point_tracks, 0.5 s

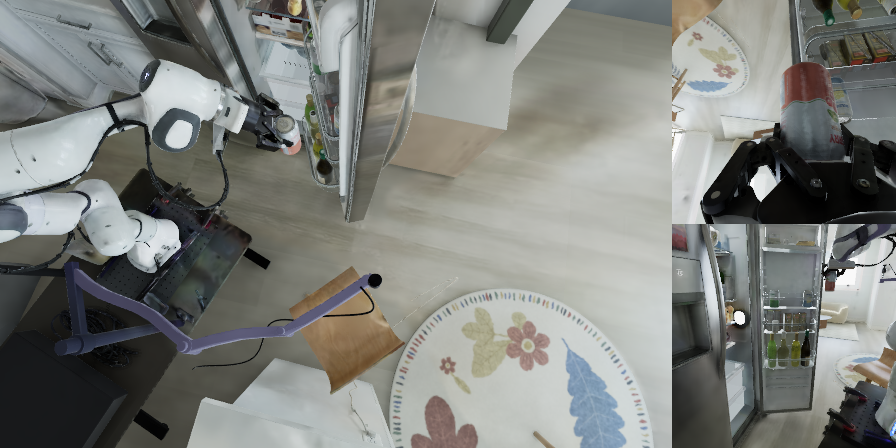R -124 -246 849, 69 11 72, -7 -97 21, 67. Camera 2054, 0 -22 -98
0: (250.3, 116.2, 0.763)
1: (290.4, 147.0, 0.840)
2: (289.2, 117.5, 0.859)

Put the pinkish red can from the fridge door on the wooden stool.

0: (248.0, 122.9, 0.750)
1: (289.4, 146.0, 0.829)
2: (288.8, 129.9, 0.839)
